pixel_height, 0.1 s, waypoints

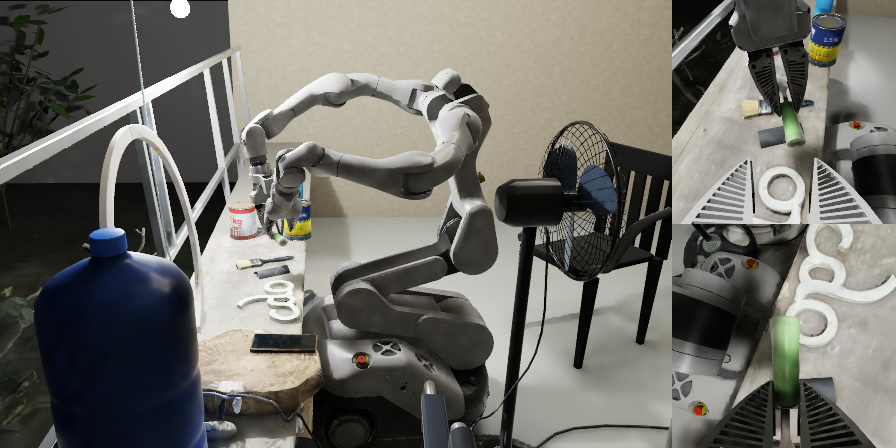R -202 725 1883, 20 97 -16, -91 12 -39, 24. L -175 651 1744, -17 75 64, 97 1 25, 58. Camera 877, 0 34 94, 100 0 0

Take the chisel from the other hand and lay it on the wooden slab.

R275233162501501501490 L280229226500500500502
